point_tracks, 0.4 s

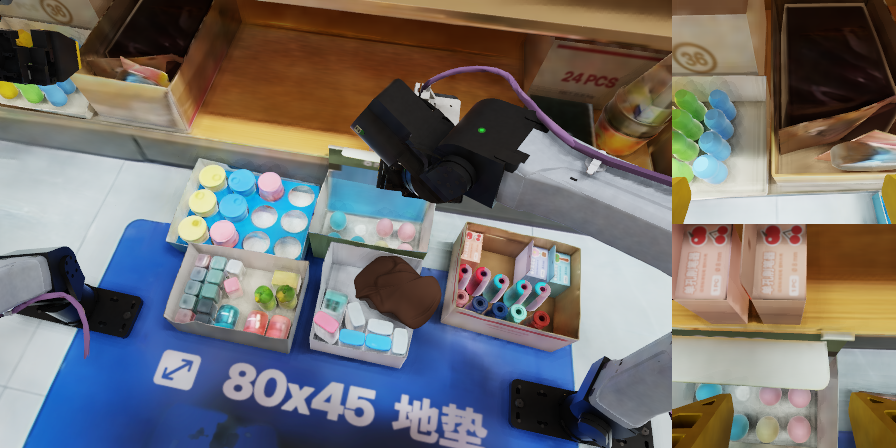R 115 -77 614, 6 -16 99, 99 14 -4, 54. L -410 -244 590, 17 -43 89, 98 18 -10, 93. Camera 703, 0 -47 -88
0: (428.9, 173.3, 0.496)
1: (390.6, 166.2, 0.615)
2: (442.5, 173.5, 0.612)
10: (-47.3, 52.7, 0.483)
11: (74.6, 51.8, 0.584)
12: (-0.6, 39.9, 0.595)

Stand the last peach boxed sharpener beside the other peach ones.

0: (526.6, 209.5, 0.489)
1: (439.9, 192.6, 0.586)
2: (477.9, 217.2, 0.613)
10: (-47.4, 52.5, 0.483)
11: (74.5, 51.6, 0.584)
12: (-0.7, 39.7, 0.595)
